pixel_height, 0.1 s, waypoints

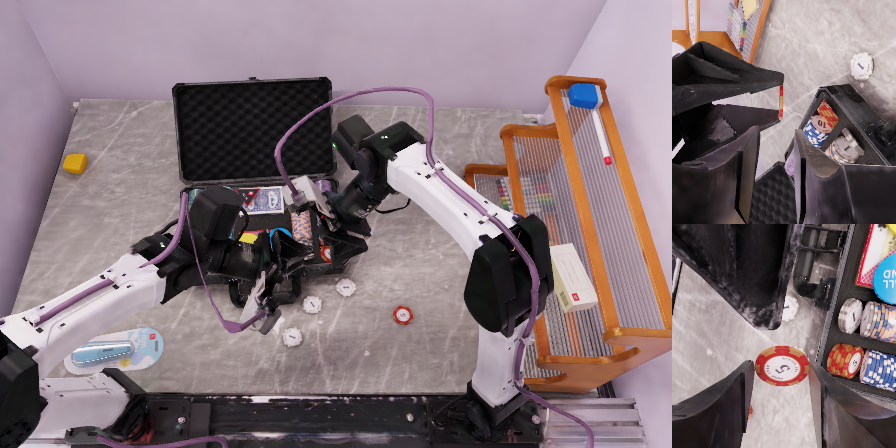R 28 788 423, -58 75 -32, -31 16 94, 38. L -19 768 395, 89 46 2, -43 85 -31, 24. Camera 953, 4 86 52, 100 -5 0

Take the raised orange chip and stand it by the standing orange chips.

R327252168497497503488 L311257177501497500499
